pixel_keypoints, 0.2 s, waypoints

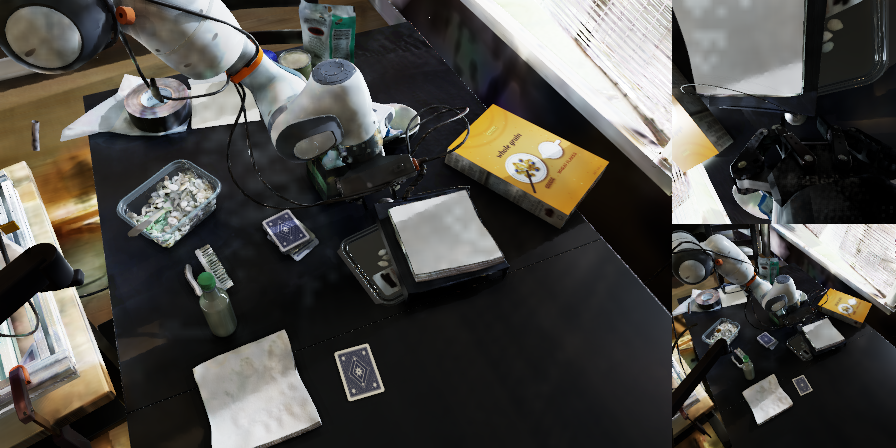R 91 -52 1066, 28 55 79, -93 36 8, 60. Camera 844, -1 -61 -79

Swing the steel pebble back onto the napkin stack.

R536418510565461510532481509
